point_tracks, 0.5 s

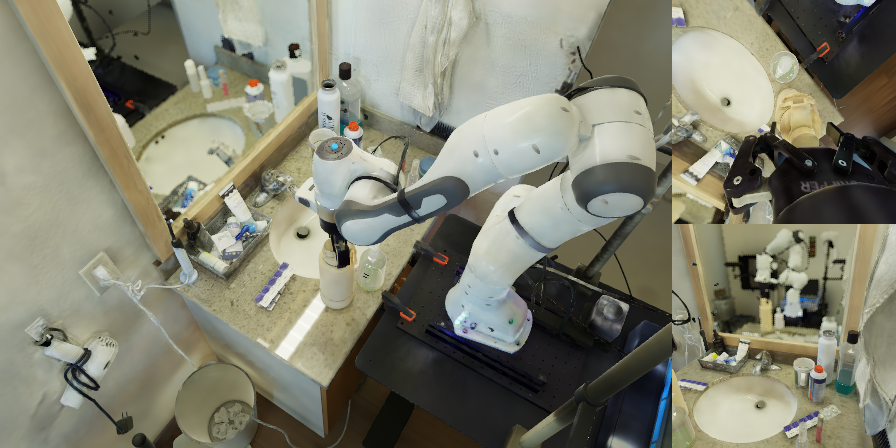R 3 67 1148, 2 60 80, 22 78 -59, 87. Camera 1193, 0 -59 -81
0: (336.3, 221.6, 1.052)
1: (332.5, 234.1, 1.180)
2: (342.3, 269.8, 1.117)

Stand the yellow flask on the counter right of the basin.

0: (337.8, 225.3, 1.060)
1: (332.6, 236.4, 1.188)
2: (342.8, 272.5, 1.127)
